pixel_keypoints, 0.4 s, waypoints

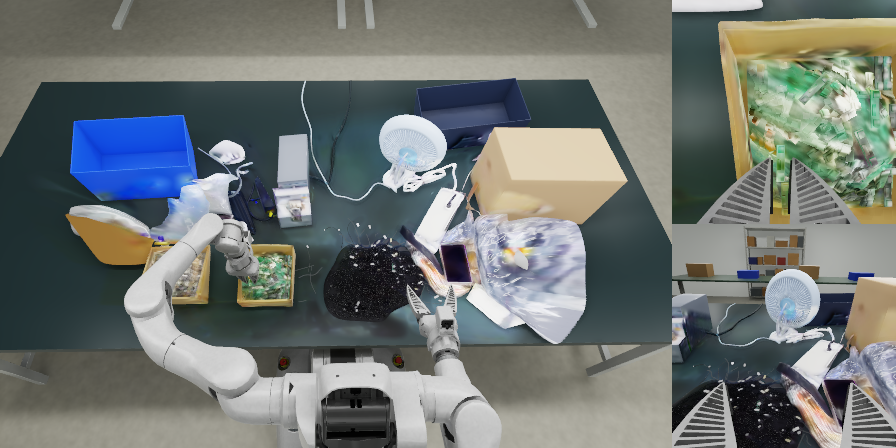R 286 198 1252, 0 -61 79, 100 -2 -1, 119. L -303 199 1452, 0 50 87, 100 4 -2, 17. Camera 1401, 1 -52 -85

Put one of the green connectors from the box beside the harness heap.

R600643500571597500614596500 L409562502419583502412582502
